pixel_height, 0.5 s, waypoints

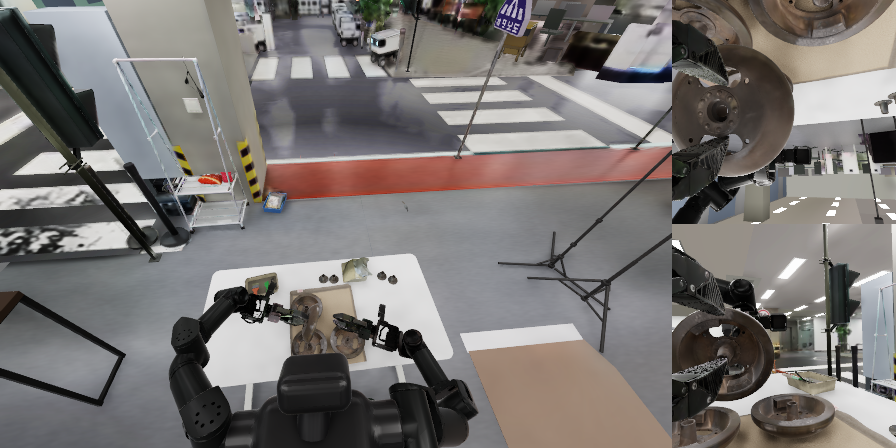R -2 1098 476, -95 -1 32, -1 100 0, 47. L -124 1121 476, 94 33 -11, 33 -94 -8, 57. Camera 1278, 0 73 69, 100 0 0

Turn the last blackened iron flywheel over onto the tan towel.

R334319179500500500499 L319318179495481462459
